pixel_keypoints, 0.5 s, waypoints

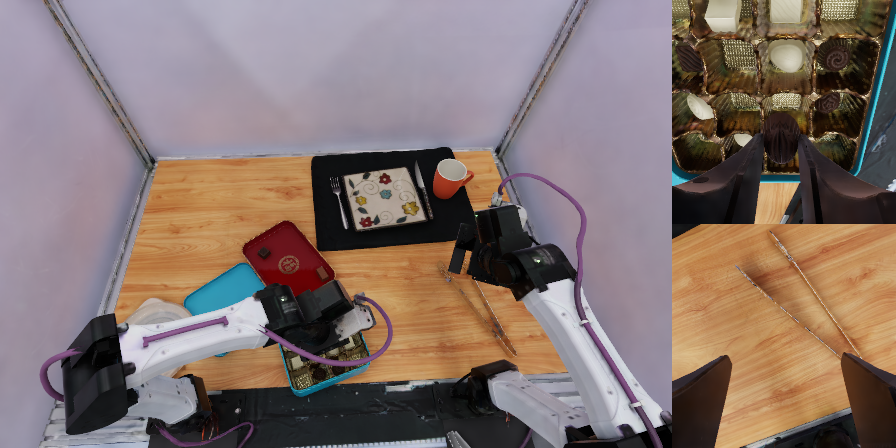R 304 95 767, 20 -3 98, 95 25 -19, 84. L -43 257 766, 30 43 85, 33 79 -51, 26. Camera 874, 1 -55 -83

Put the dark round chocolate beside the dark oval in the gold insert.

R654581500617557500667576500 L457671506482695510477672502
